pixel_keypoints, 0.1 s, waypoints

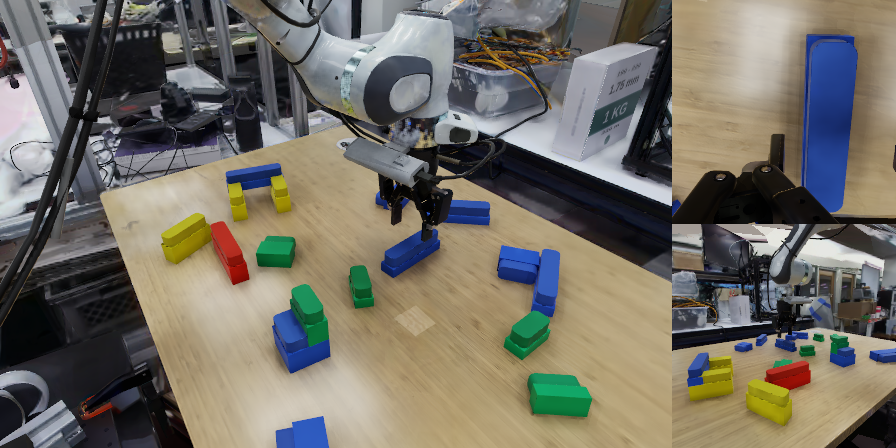R 133 6 772, 4 83 56, -65 -40 64, 65. Camera 512, -5 -83 -56

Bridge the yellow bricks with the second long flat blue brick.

R580438523594542521557510523
